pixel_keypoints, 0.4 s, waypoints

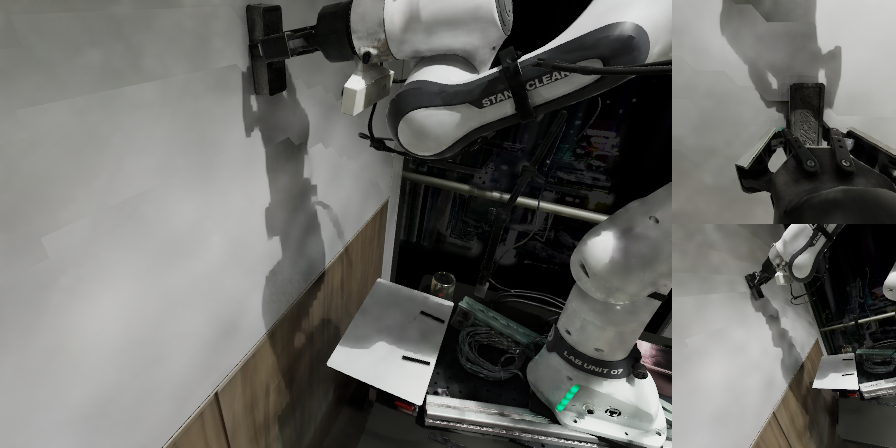R -109 -276 600, -86 -8 50, -47 48 -74, 51. Camera 717, 0 -84 -54

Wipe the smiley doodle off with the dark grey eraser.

R502219551445237521433241571
